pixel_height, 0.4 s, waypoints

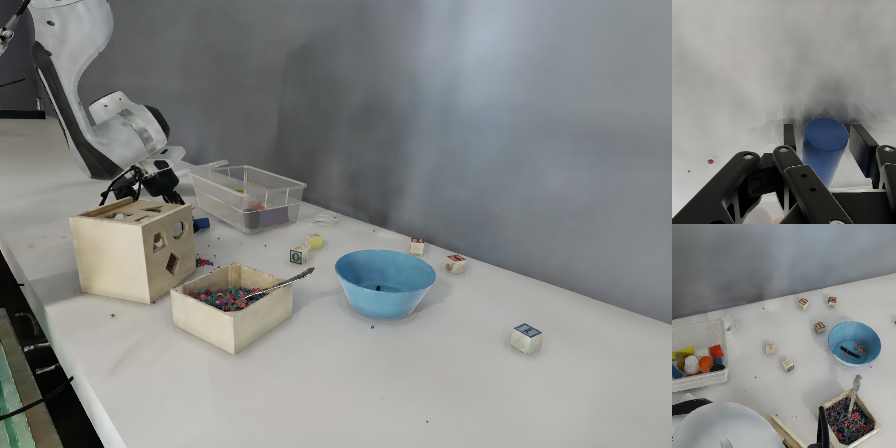R -355 349 966, 38 89 26, -56 0 83, 45. Camera 362, 1 32 95, 100 -5 0

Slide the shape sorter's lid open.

R177181135503517511499
